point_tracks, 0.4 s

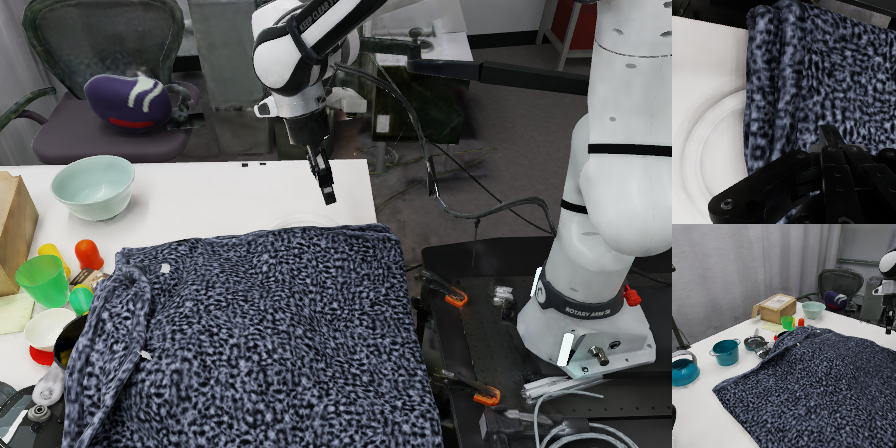R -10 -49 1023, 27 88 39, 16 35 -92, 0. Camera 779, 0 -75 -66
0: (311.4, 136.0, 0.976)
1: (329.6, 195.7, 1.032)
2: (331.3, 199.1, 1.013)

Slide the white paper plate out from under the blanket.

0: (299.9, 139.0, 1.041)
1: (317.1, 196.0, 1.094)
2: (318.5, 198.8, 1.075)
